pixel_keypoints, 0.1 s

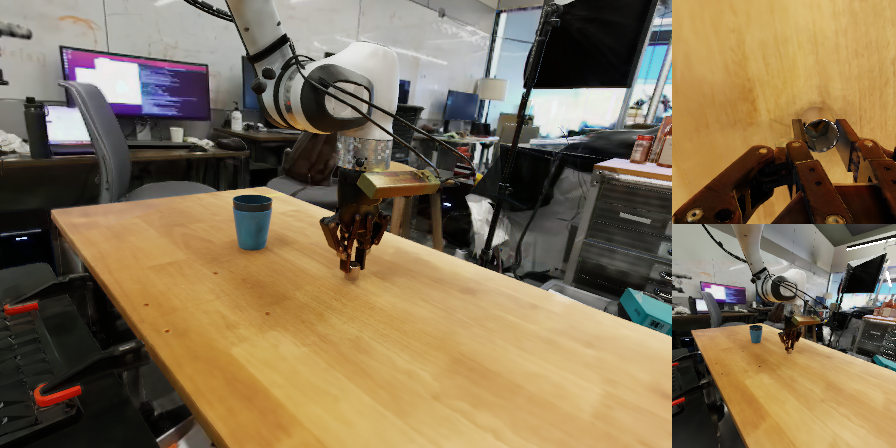R 29 69 663, -8 95 31, -82 12 -56, 28. Camera 298, 8 -95 -31

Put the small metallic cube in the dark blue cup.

R522418483520521472510523495
